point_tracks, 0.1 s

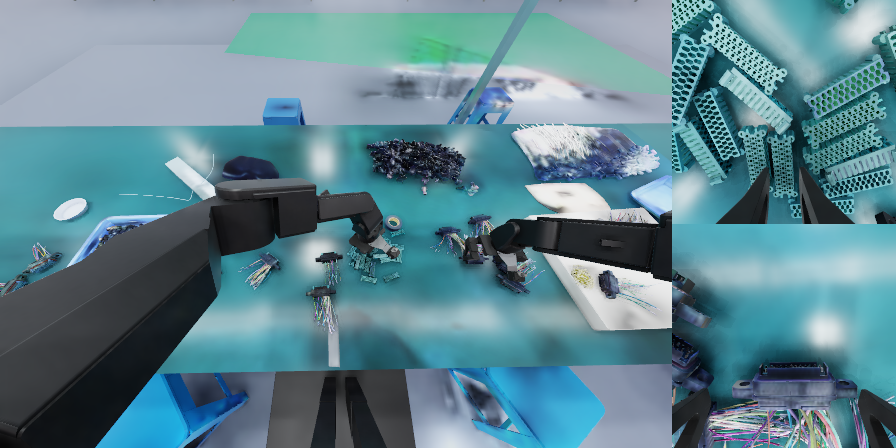R 475 108 614, 2 55 84, -100 -5 5, 99. L 105 82 641, 12 54 83, -67 66 -33, 20. Base. Camera 628, 0 -50 -87
0: (509.3, 239.7, 0.513)
1: (500.6, 258.3, 0.611)
2: (462.7, 256.2, 0.617)
10: (367.4, 229.9, 0.541)
11: (363.2, 252.3, 0.634)
12: (370.4, 244.1, 0.648)
base: (0.000, 0.000, 0.000)

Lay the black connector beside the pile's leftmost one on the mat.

0: (509.1, 239.5, 0.514)
1: (500.4, 257.8, 0.611)
2: (462.4, 255.7, 0.618)
10: (367.3, 229.9, 0.542)
11: (363.2, 252.5, 0.634)
12: (370.6, 244.0, 0.648)
base: (0.000, 0.000, 0.001)
